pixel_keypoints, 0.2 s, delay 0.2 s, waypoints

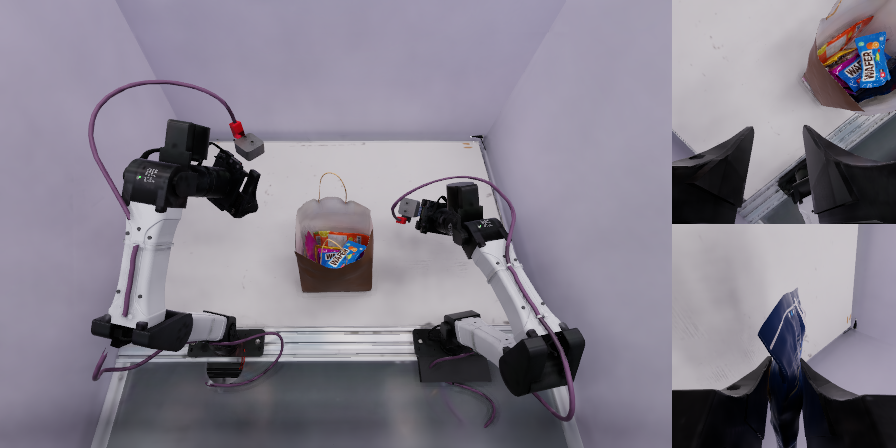R 275 -22 904, -22 -19 96, 20 -97 -15, 27. L -200 -56 732, 43 -6 90, 76 56 -33, 53. Camera 969, 1 -49 -87

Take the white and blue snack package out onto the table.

R626503556605495550607477548 L367462501422478498398449502
